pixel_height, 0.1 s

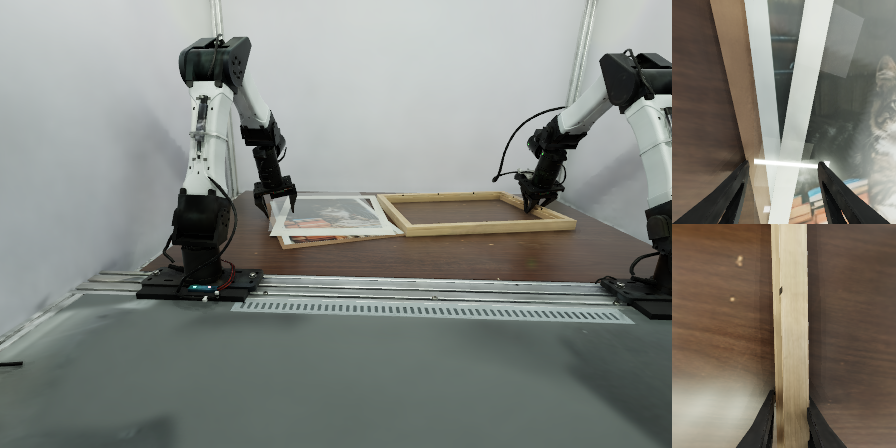R 583 288 1022, 4 93 37, 99 -7 9, 27. L -160 282 977, 13 95 28, 97 -19 17, 69. Camera 303, 0 31 95, 100 0 0

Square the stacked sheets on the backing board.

R523210015496490505485 L282213016497502496501
